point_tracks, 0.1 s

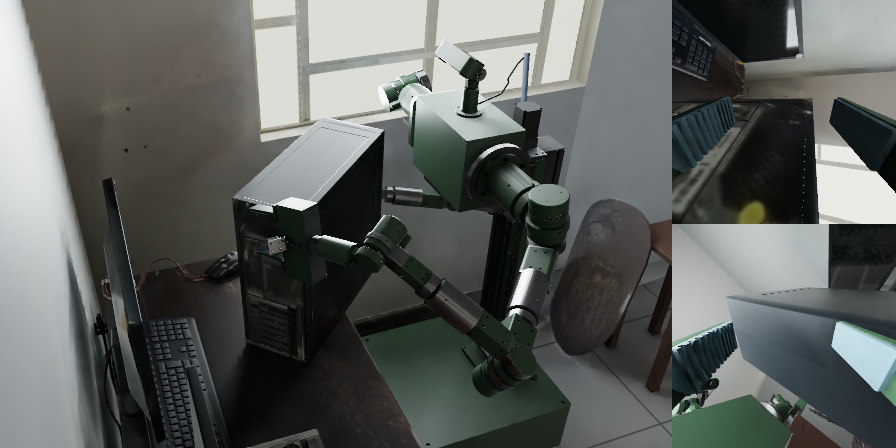R -4 -146 1928, -22 -3 -97, -26 96 3, 86. L -150 12 1425, -74 -18 65, -12 -92 -38, 85. Camera 1201, 0 -83 -56
0: (343.9, 174.9, 2.045)
1: (339.8, 151.8, 1.927)
2: (329.5, 189.4, 1.930)
10: (303.9, 241.6, 1.347)
11: (257.7, 205.7, 1.405)
12: (265.8, 253.5, 1.446)

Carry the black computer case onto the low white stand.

0: (346.1, 179.2, 2.052)
1: (340.0, 156.2, 1.935)
2: (332.3, 194.1, 1.937)
10: (305.5, 240.8, 1.347)
11: (259.3, 204.7, 1.405)
12: (266.4, 253.4, 1.443)
